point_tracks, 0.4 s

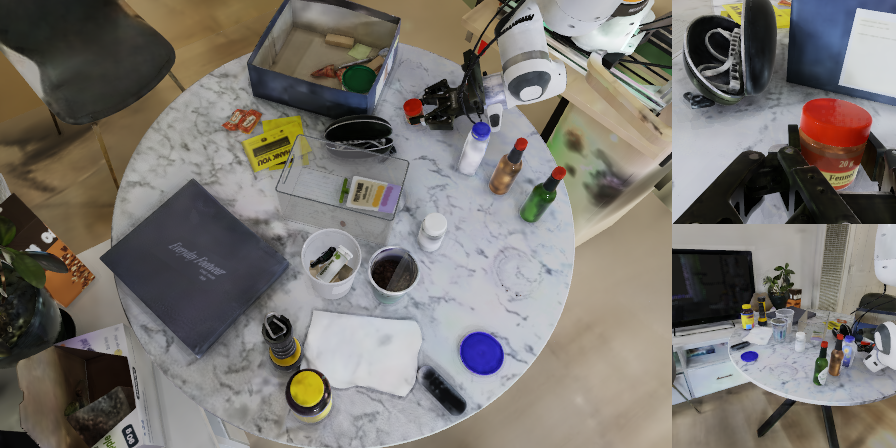R 192 -275 1281, -93 17 34, 0 -89 45, 46. Camera 1049, 0 -45 -89
0: (462.5, 100.5, 1.240)
1: (414.4, 123.4, 1.266)
2: (412.7, 102.2, 1.295)

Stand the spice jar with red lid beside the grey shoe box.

0: (463.7, 100.3, 1.240)
1: (414.8, 115.6, 1.275)
2: (414.4, 107.5, 1.286)
